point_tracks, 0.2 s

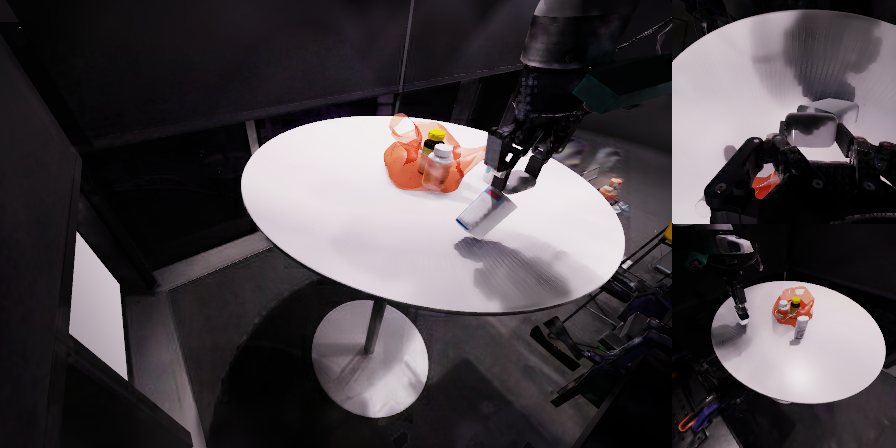R 289 -72 434, 10 74 66, -94 29 -18, 59. Camera 332, 3 -78 -62
0: (545.6, 101.7, 0.354)
1: (534.7, 172.8, 0.441)
2: (494.5, 185.8, 0.426)

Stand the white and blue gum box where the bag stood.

0: (514.3, 109.2, 0.362)
1: (517.5, 171.5, 0.444)
2: (496.3, 182.7, 0.444)
